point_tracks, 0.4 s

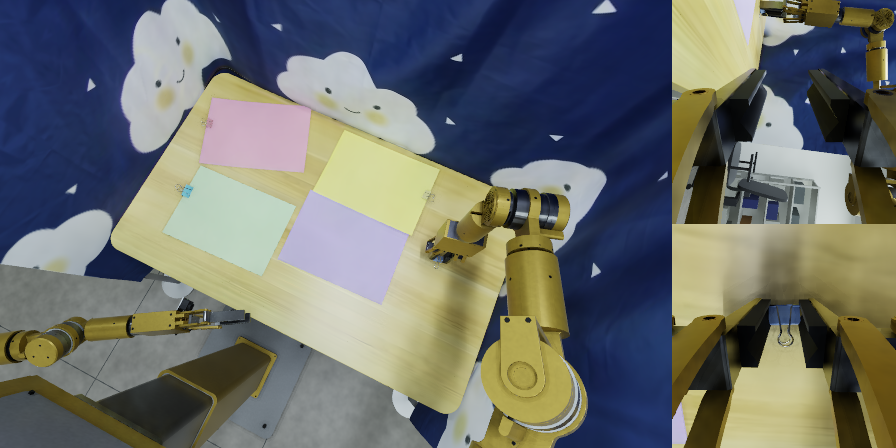R 271 85 884, 5 30 95, 96 26 -14, 22. L -214 210 767, 100 -8 2, -1 -39 -92, 32. Camera 893, 1 -24 -97
0: (452.2, 245.7, 0.770)
1: (431.7, 254.5, 0.887)
2: (447.7, 258.9, 0.881)
10: (188.5, 321.4, 0.765)
11: (238.6, 315.2, 0.743)
12: (244.7, 318.3, 0.792)

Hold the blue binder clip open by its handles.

0: (454.4, 245.3, 0.764)
1: (434.7, 254.6, 0.881)
2: (448.7, 258.4, 0.875)
10: (188.3, 321.8, 0.766)
11: (238.2, 315.8, 0.744)
12: (244.5, 318.8, 0.794)
